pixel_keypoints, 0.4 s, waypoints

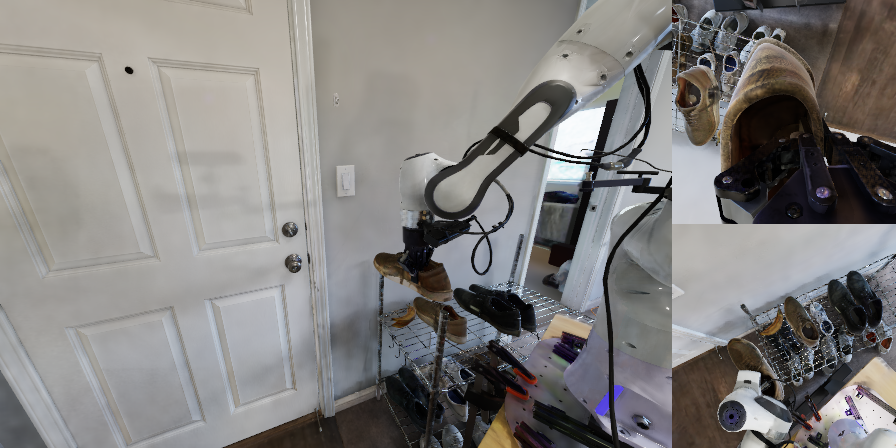R 236 159 619, 10 94 32, -84 25 -48, 10. Camera 516, -4 -96 -27

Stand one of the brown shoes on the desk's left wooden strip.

R581556254582621266577627268
